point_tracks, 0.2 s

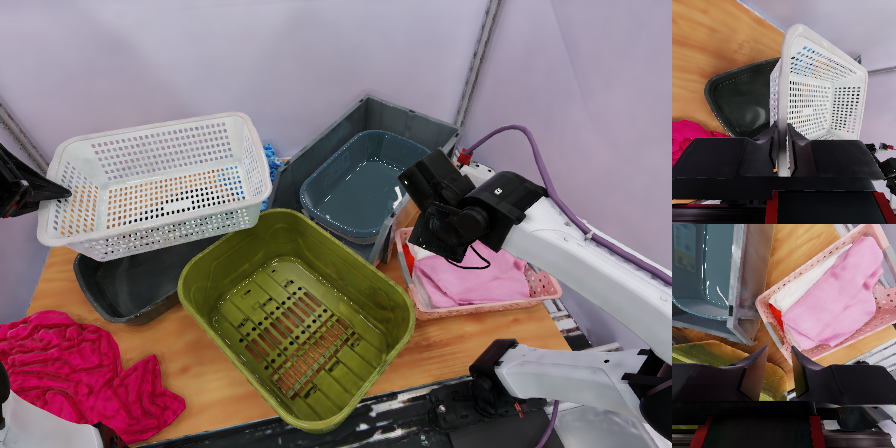R 175 33 658, 16 0 99, 91 38 -14, 38. L -456 -51 596, 20 -20 96, 76 -59 -28, 13. Camera 717, 0 -65 -76
0: (441.4, 246.7, 0.539)
1: (417.6, 236.2, 0.662)
2: (448.0, 248.7, 0.654)
10: (-27.1, 203.5, 0.480)
11: (63.2, 186.8, 0.591)
12: (52.0, 199.3, 0.600)

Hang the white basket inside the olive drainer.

0: (455.5, 262.5, 0.545)
1: (442.9, 250.7, 0.667)
2: (470.9, 270.0, 0.649)
10: (-3.4, 198.5, 0.484)
11: (93.5, 191.5, 0.586)
12: (87.5, 197.2, 0.595)
